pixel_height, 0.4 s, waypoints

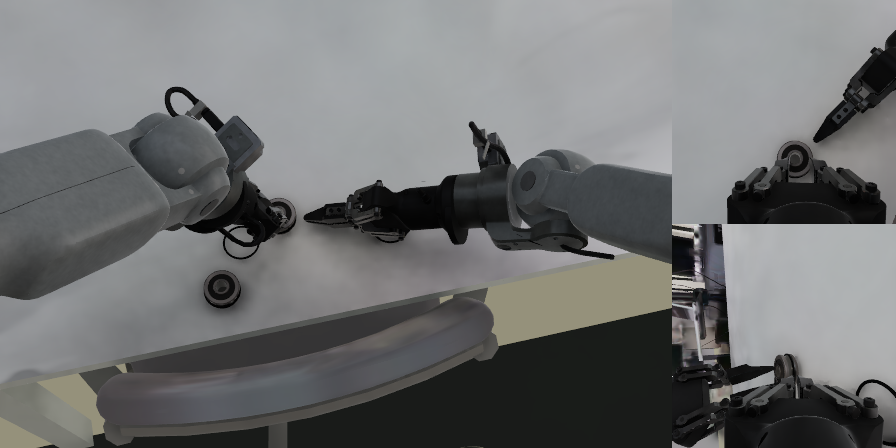R -30 1074 421, -90 42 8, 42 91 -4, 6. L -71 1057 418, 28 93 25, 67 -1 -74, 24. Camera 1093, 0 93 36, 100 0 0

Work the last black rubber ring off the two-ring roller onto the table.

R312217018500500500501 L278212033501500499504
